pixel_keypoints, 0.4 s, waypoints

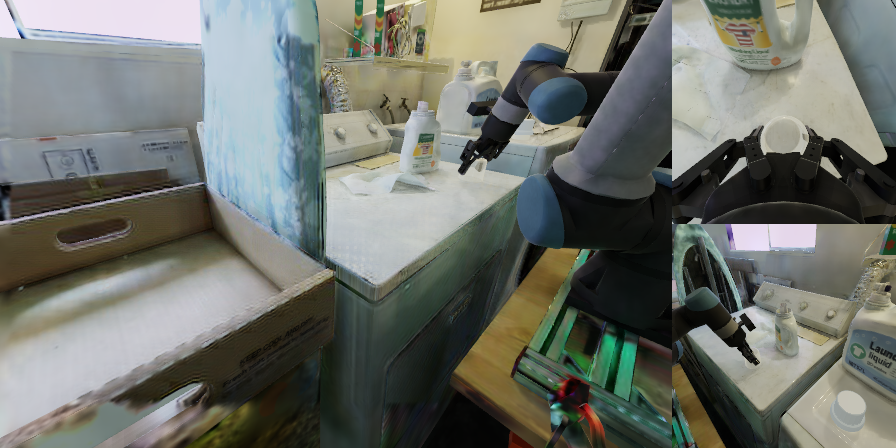R 388 -160 770, -17 65 74, 90 -21 39, 60. Camera 254, -1 -89 -45

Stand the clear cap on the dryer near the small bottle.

R659363504630422514639418493
